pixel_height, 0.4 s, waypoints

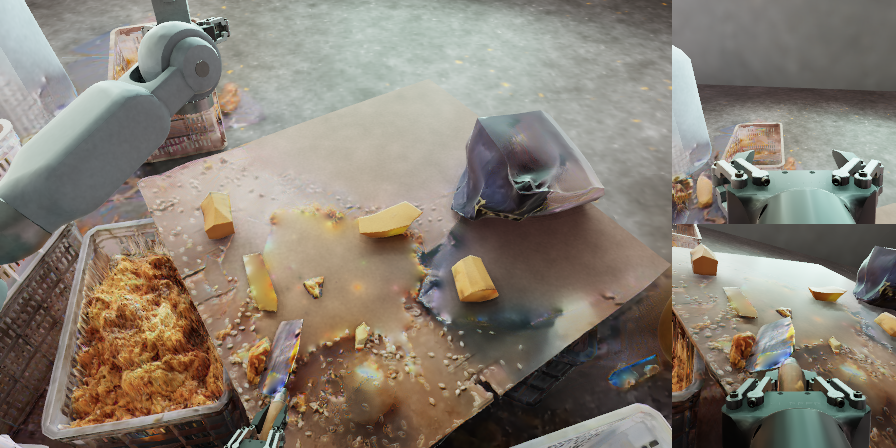R -103 805 263, 25 44 86, 96 -26 -14, 27. L -262 383 788, -23 29 93, 97 0 24, 93. Camera 866, 0 76 65, 100 0 0

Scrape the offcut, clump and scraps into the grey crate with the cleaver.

R258395059500481500473 L188026483500500500501
